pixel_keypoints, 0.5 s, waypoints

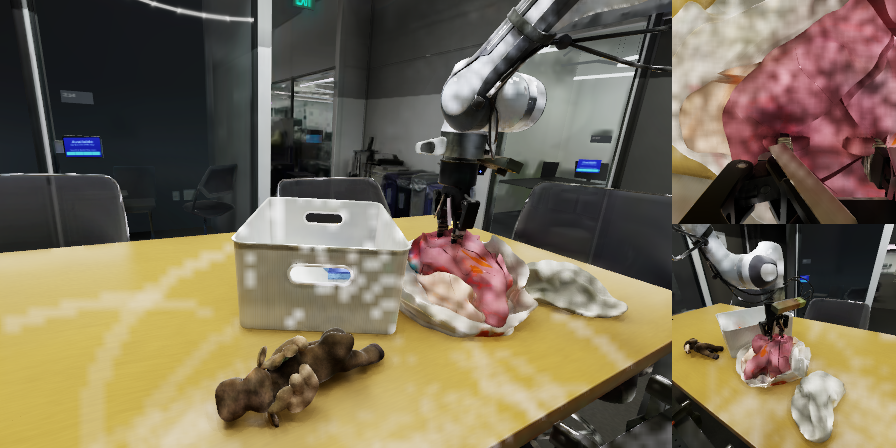R 241 30 745, -5 96 26, 21 26 -94, 55. Camera 334, 6 -96 -26

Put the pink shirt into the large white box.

R624408482611491458620497508
